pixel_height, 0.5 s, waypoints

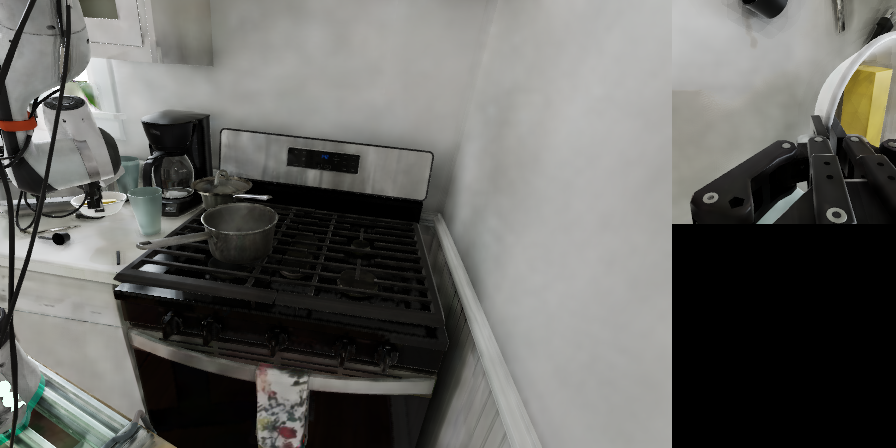R -628 399 849, -26 86 43, -42 -50 75, 7. Camera 525, 4 42 91, 100 -9 0

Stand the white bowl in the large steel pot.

R090193187502464507493
